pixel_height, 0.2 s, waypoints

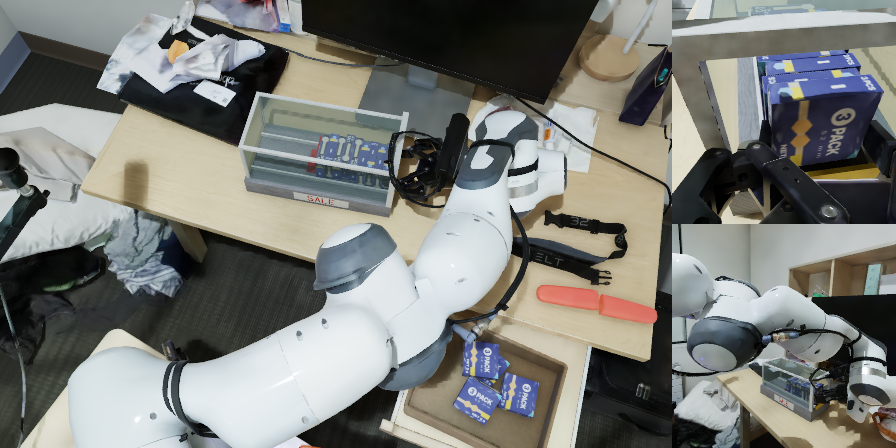R 114 1038 622, -84 44 30, 34 1 94, 68. Camera 1122, 0 90 43, 100 0 0

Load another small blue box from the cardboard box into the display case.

R392169075501501501499
